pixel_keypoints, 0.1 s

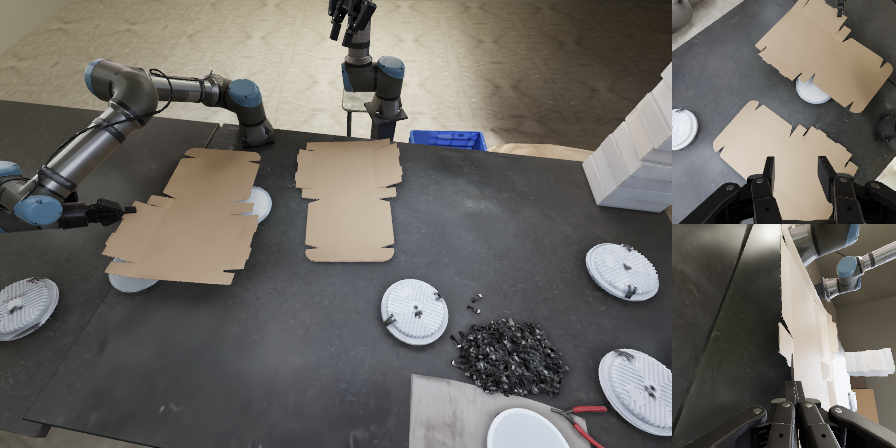R -656 -43 983, 81 -13 58, 45 -49 -74, 3. L 11 -453 747, -32 75 59, -61 -63 48, 45. Camera 915, -2 -56 -83

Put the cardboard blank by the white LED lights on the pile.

R250486456298478469298474477 L522140500496217502514232498
